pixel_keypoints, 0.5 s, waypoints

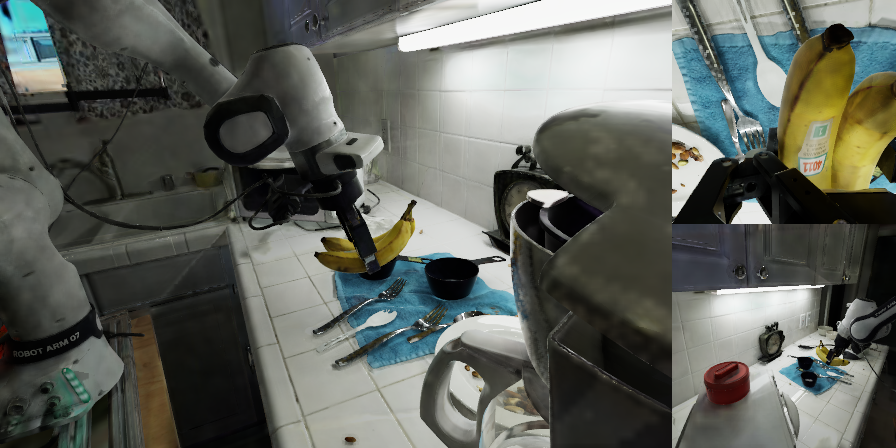R 53 58 609, 38 84 39, -19 -35 92, 65. Camera 388, -8 -93 -37

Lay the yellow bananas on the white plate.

R638526231675679209652615259
